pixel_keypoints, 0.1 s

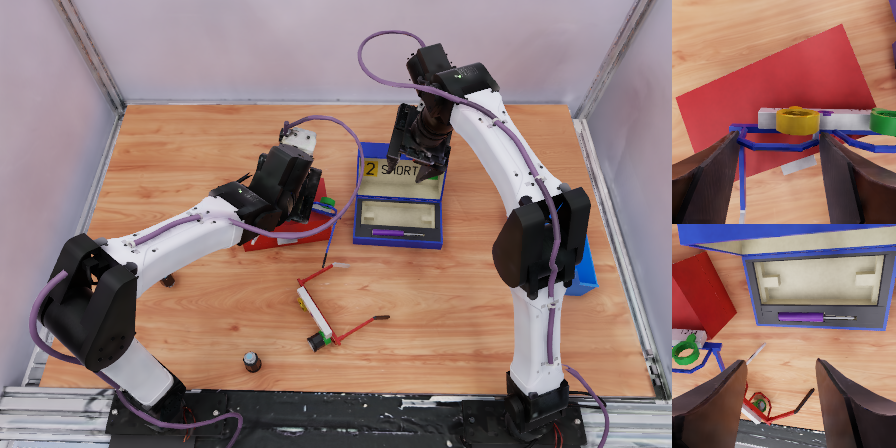R 130 -101 952, -18 25 95, 95 29 10, 52. L -95 -50 975, 7 -32 95, 96 27 2, 57. Camera 942, -2 -53 -85

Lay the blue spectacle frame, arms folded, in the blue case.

R610391443553430429585463431 L465492446505454431474425432
